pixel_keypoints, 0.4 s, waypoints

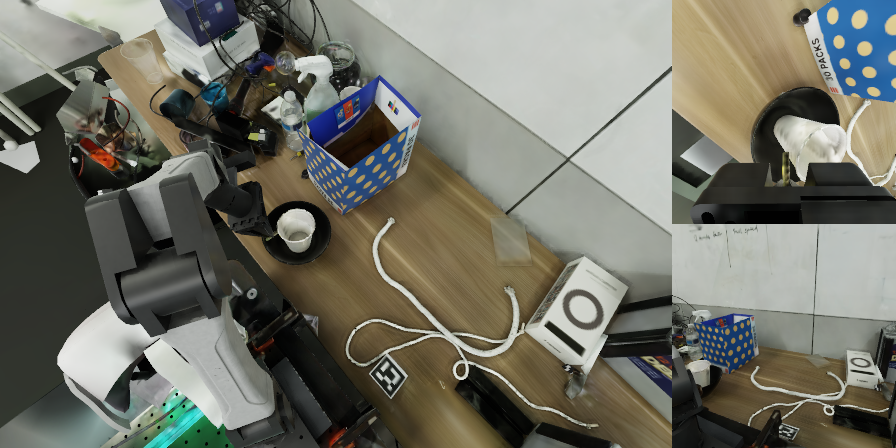R -154 24 706, 39 24 89, 91 -24 -33, 6. Camera 784, 0 -41 -91

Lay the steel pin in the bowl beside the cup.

R395488497427504500435501503
